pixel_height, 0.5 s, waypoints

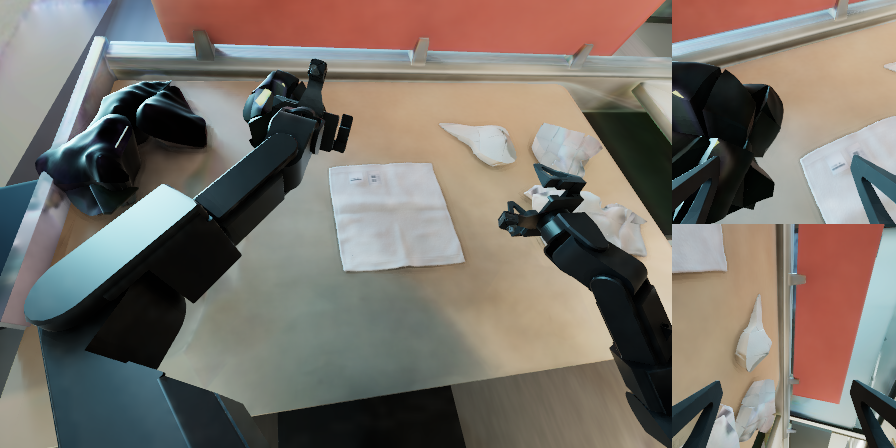R 447 467 348, -10 26 96, -3 -97 26, 100. L 7 437 461, 20 57 80, 97 1 -25, 99. Camera 648, 9 88 46, 99 -10 0

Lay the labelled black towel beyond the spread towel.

R526188181500500500501 L277129250498508500501
